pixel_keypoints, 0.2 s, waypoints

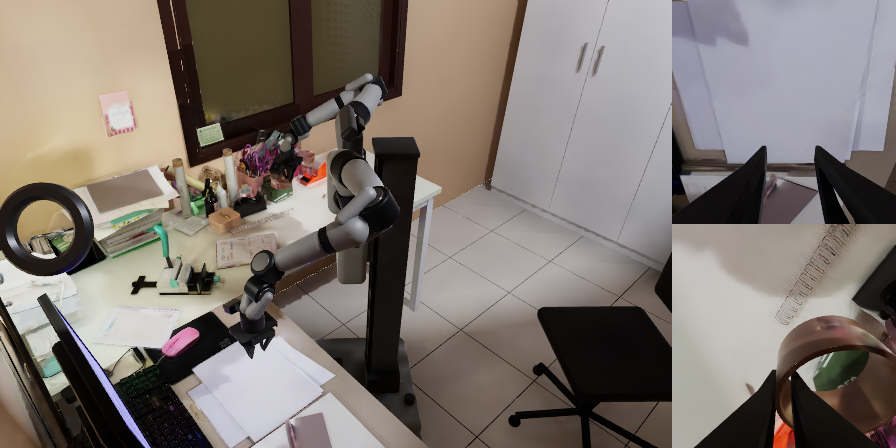R -182 -176 1948, 1 82 57, -91 -22 34, 11. L -200 318 1254, 0 82 57, 75 -38 55, 35. Base. Camera 1111, 0 -83 -56

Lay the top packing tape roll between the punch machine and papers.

R448395495452436497448435494 L417637500431679502411698498
